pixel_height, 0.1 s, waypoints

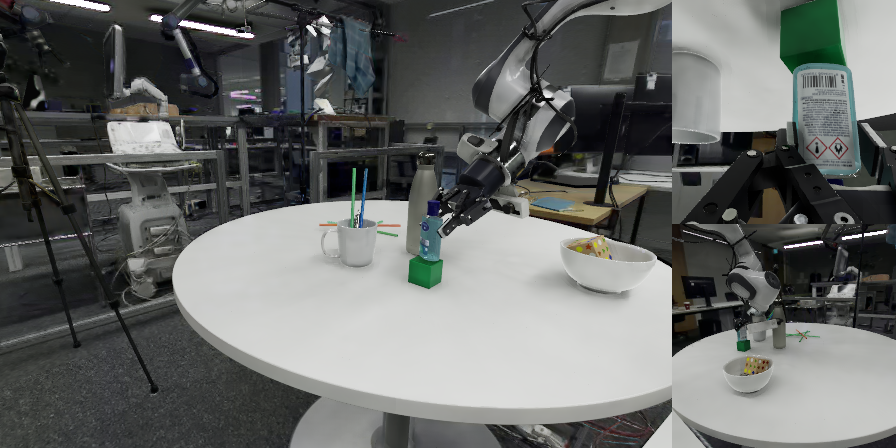R 195 188 674, -71 64 -30, 38 -1 -93, 48. Camera 305, 0 26 97, 100 -1 0

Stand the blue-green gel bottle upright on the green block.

R433230112501500499461
